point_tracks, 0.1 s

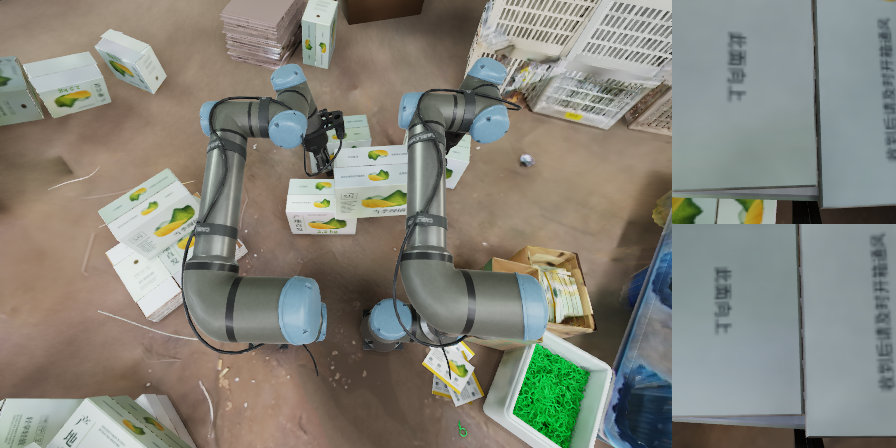R 269 -176 931, -24 52 82, -7 -85 52, 0. L -19 -156 925, 31 56 77, 6 79 -61, 0. Camera 1151, 0 -46 -89
0: (446.0, 136.4, 0.833)
1: (425.6, 168.6, 0.926)
2: (424.1, 163.6, 0.937)
10: (315.4, 141.6, 0.833)
11: (330.0, 174.5, 0.919)
12: (329.7, 169.9, 0.932)

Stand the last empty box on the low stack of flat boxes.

0: (441.7, 136.3, 0.833)
1: (421.6, 168.6, 0.926)
2: (420.2, 163.6, 0.937)
10: (311.8, 142.1, 0.830)
11: (327.1, 174.7, 0.917)
12: (326.7, 170.0, 0.929)
